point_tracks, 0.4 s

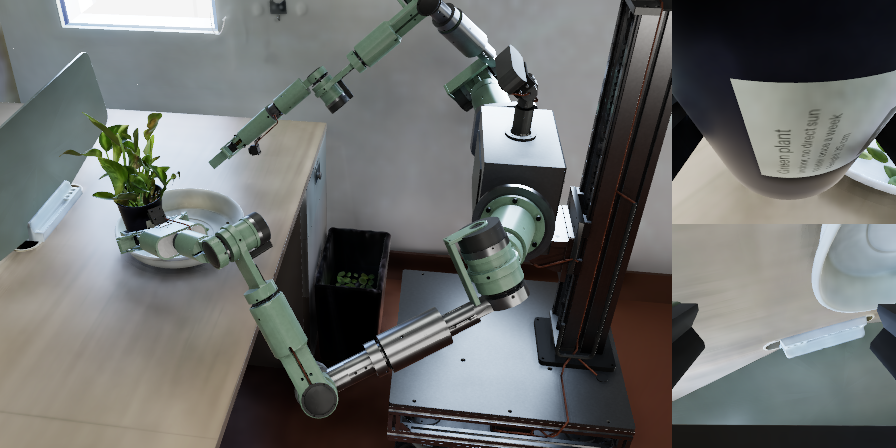R -299 -155 1833, -76 59 26, -10 29 -95, 75. L -384 10 1474, -56 -11 82, 79 -35 50, 71. Camera 1012, 0 -83 -56
0: (251.2, 131.6, 1.801)
1: (220.7, 157.8, 1.878)
2: (211.0, 166.0, 1.787)
10: (167.0, 236.4, 1.376)
11: (165.1, 221.2, 1.497)
12: (123.1, 237.1, 1.451)

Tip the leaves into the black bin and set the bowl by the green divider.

0: (258.8, 145.1, 1.770)
1: (236.6, 179.0, 1.852)
2: (216.8, 178.8, 1.764)
10: (167.9, 236.5, 1.379)
11: (156.7, 224.4, 1.490)
12: (133.7, 233.0, 1.465)
